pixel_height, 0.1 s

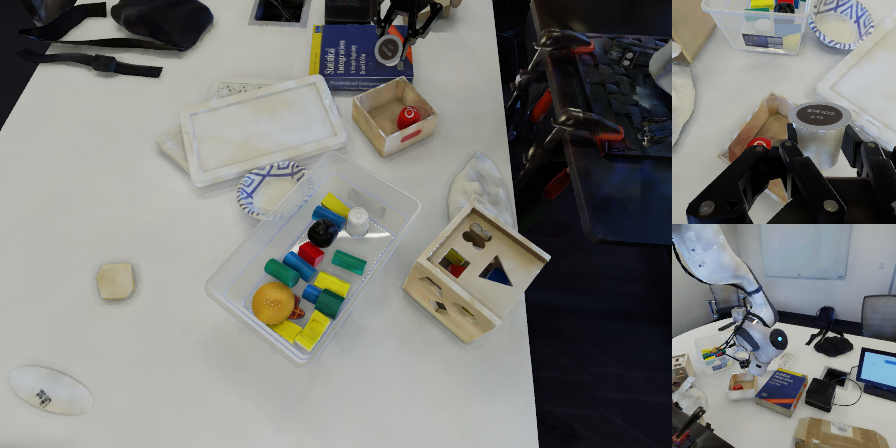R 102 480 619, -31 69 -66, -89 4 46, 43. Camera 647, -1 89 45, 100 1 0

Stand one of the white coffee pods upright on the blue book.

R391040162486519513460
